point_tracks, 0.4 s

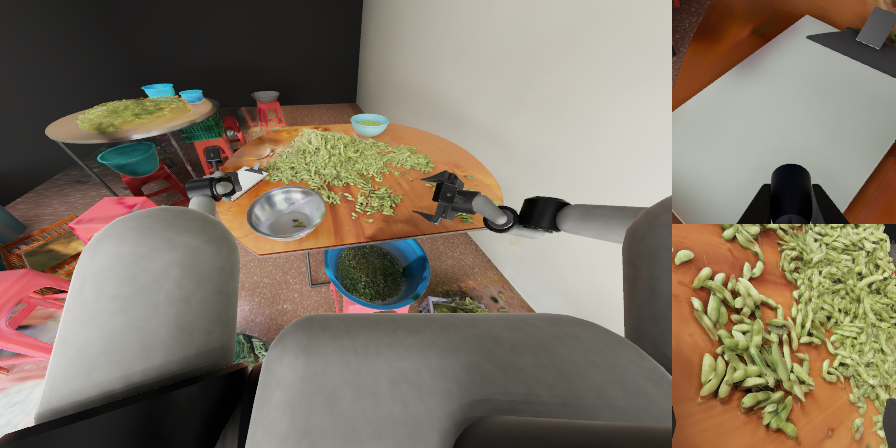R 244 -80 541, -66 -23 71, 22 -97 -11, 89. L -395 -160 702, -25 -31 92, 96 -19 19, 16. Base. Camera 468, 0 -70 -72
0: (469.5, 202.5, 0.456)
1: (415.8, 214.6, 0.547)
2: (426.1, 177.4, 0.535)
10: (219.9, 185.2, 0.592)
11: (235.4, 180.4, 0.706)
12: (225.0, 181.9, 0.699)
base: (0.000, 0.000, 0.000)

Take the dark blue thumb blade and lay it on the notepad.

0: (469.5, 202.6, 0.456)
1: (415.8, 214.7, 0.547)
2: (426.1, 177.2, 0.535)
10: (221.6, 190.0, 0.635)
11: (234.2, 184.7, 0.747)
12: (225.6, 186.1, 0.740)
